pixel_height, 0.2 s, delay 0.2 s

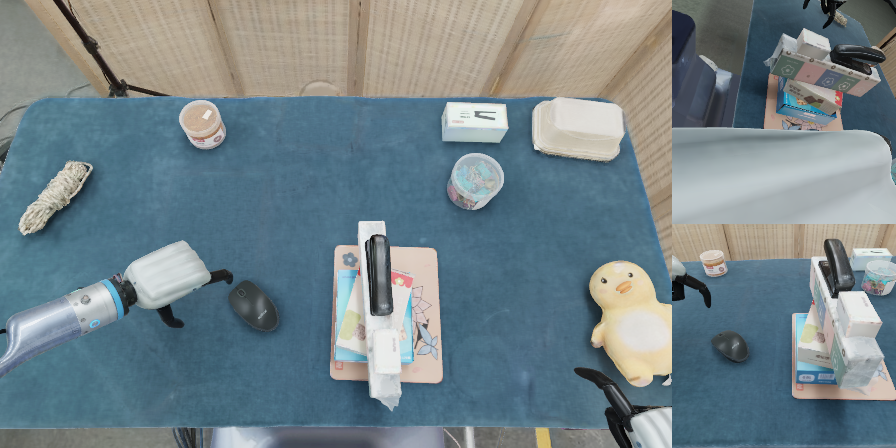R 314 611 -32, -76 59 27, 1 -40 92, 104, tips -34 66 138, -40 155 144, -43 71 94, -50 77 71, -59 81 52. L -226 719 139, 20 96 -20, 72 0 70, 91, tips -12 71 139, -4 148 152, 13 75 101, 26 80 83, 41 83 71. Camera 836, 0 93 36, 100 1 0

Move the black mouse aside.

L221301099505500506498t500499500
